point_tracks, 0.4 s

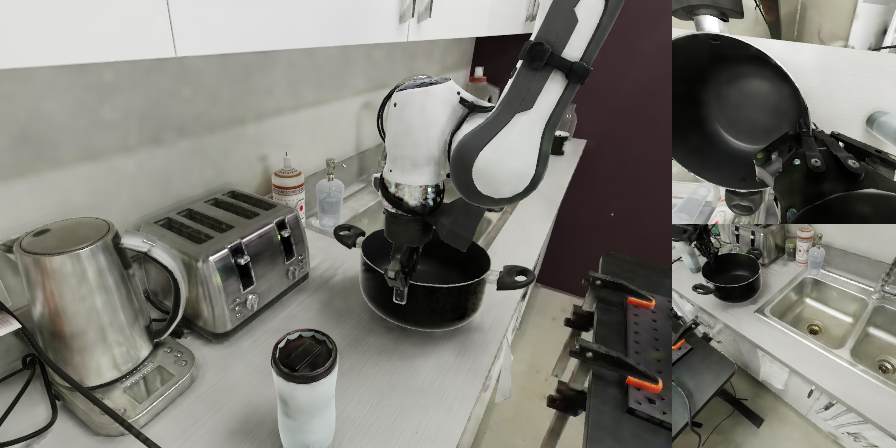R 110 120 657, 0 89 45, -48 40 -78, 5. Camera 526, 2 -89 -46
0: (407.0, 232.4, 0.602)
1: (403.7, 291.0, 0.667)
2: (398.3, 299.2, 0.647)

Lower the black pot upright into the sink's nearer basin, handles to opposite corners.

0: (439.1, 214.0, 0.626)
1: (431.0, 272.7, 0.689)
2: (428.4, 278.6, 0.673)
